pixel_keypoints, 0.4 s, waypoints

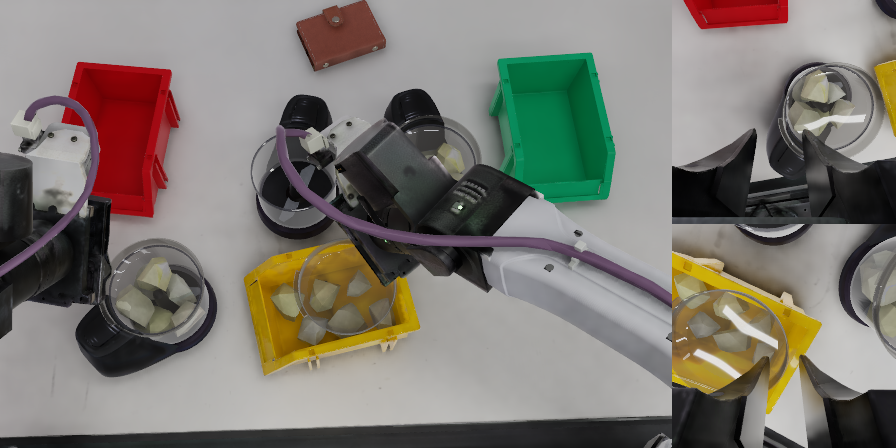R 50 27 796, -29 0 96, 76 -60 23, 27. L -250 36 733, 10 -24 97, 99 16 -6, 40. Camera 868, 0 -36 -93

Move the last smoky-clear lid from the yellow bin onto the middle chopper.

R586539521530555520558520518 L189616500277561500224548500
